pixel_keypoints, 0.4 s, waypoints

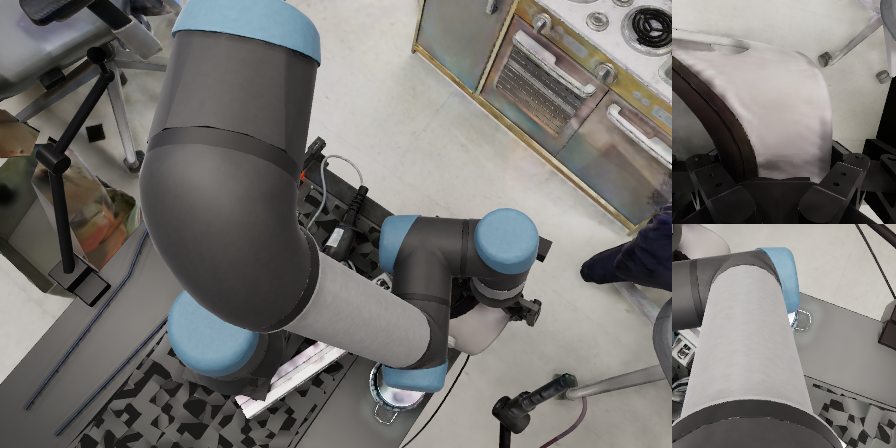R 252 131 1010, 16 40 90, 84 42 -33, 64. Camera 1073, 0 -32 -95

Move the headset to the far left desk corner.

R659587504641611497666630510
